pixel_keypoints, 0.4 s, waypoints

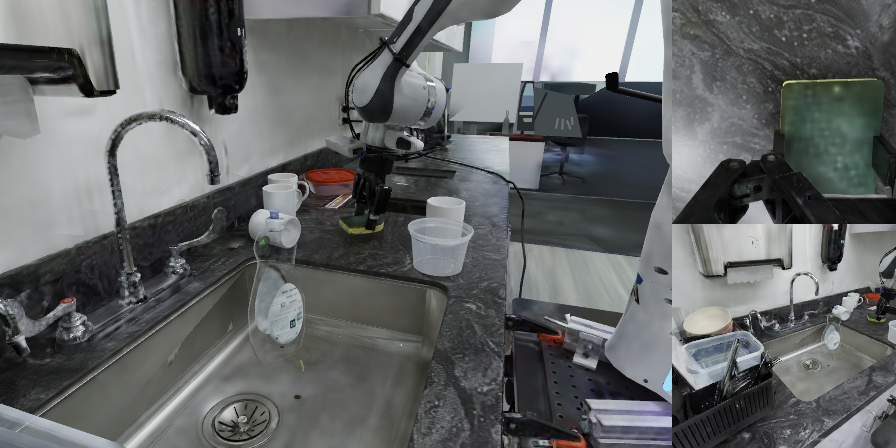R 62 -5 958, -17 95 27, -34 -31 89, 57. Camera 487, 0 -94 -33

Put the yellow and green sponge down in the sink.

R528416333530515356514508312
